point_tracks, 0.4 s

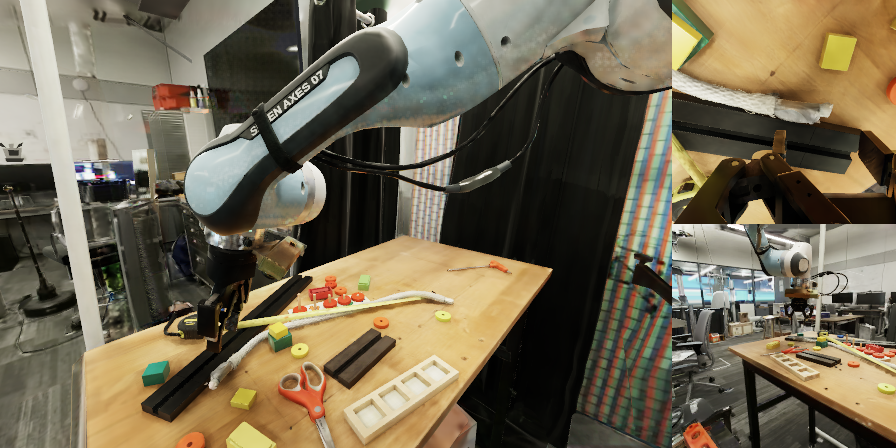R -191 191 469, -17 97 19, -8 18 -98, 54. Camera 395, -3 -97 -24
0: (230.5, 270.5, 0.446)
1: (233.4, 324.6, 0.505)
2: (212.3, 349.9, 0.433)

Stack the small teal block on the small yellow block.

0: (172.0, 286.6, 0.468)
1: (172.8, 336.1, 0.525)
2: (157.6, 363.5, 0.455)
